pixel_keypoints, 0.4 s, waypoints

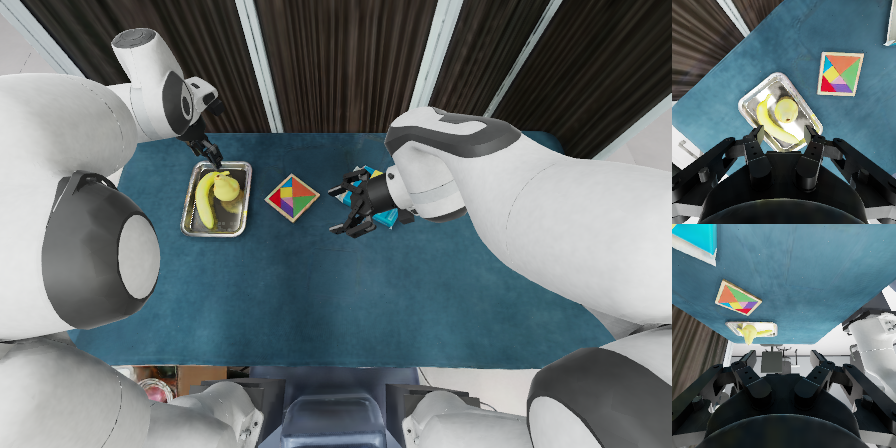R -7 -29 730, -81 27 52, 4 91 -41, 85. L -329 -169 832, 1 42 91, 79 56 -26, 62. Camera 869, -1 -41 -91

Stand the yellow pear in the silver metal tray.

R544456500496449502498515498 L352354497384416496360389499
